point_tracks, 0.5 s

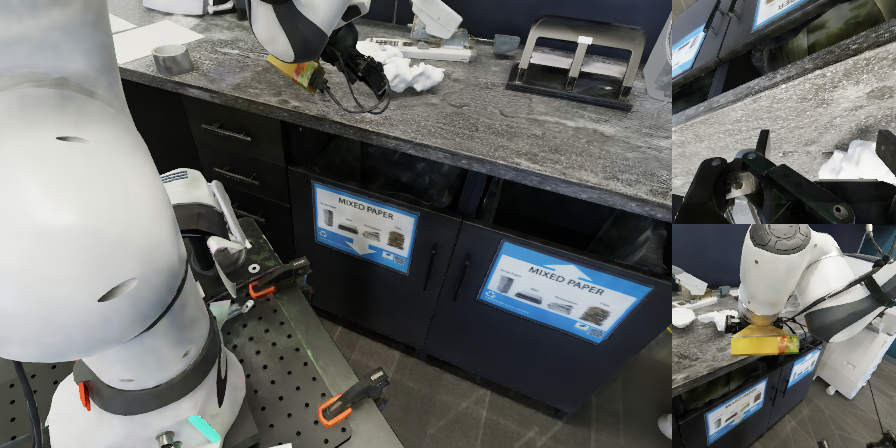R 65 -255 749, 51 37 78, -54 -56 62, 88. Camera 436, 0 -71 -70
0: (338.3, 43.6, 0.656)
1: (387.7, 100.0, 0.716)
2: (353.8, 80.1, 0.783)

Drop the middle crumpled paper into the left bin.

0: (357.1, -32.1, 0.698)
1: (394.3, 35.1, 0.758)
2: (365.1, 19.1, 0.825)
